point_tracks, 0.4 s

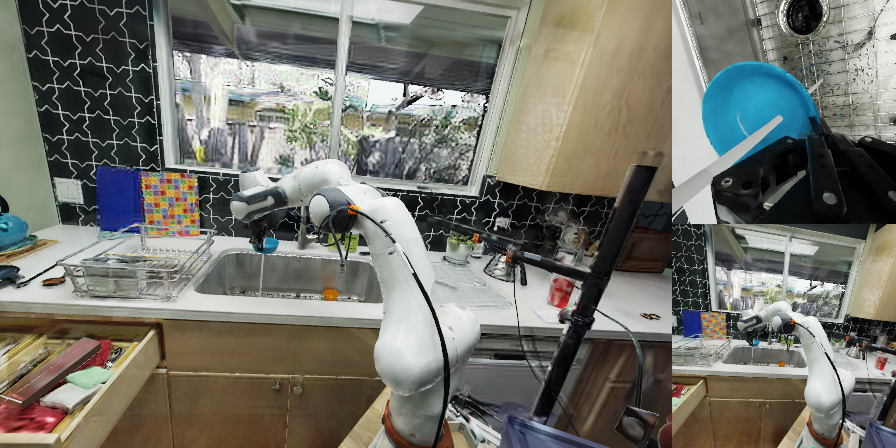R -311 99 1128, -5 83 55, -16 54 -83, 4. Camera 539, 10 -95 -29
0: (257.4, 223.9, 1.062)
1: (261.6, 246.3, 1.138)
2: (259.4, 249.9, 1.119)

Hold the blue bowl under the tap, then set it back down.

0: (257.5, 224.1, 1.066)
1: (261.4, 246.8, 1.140)
2: (259.5, 249.8, 1.123)
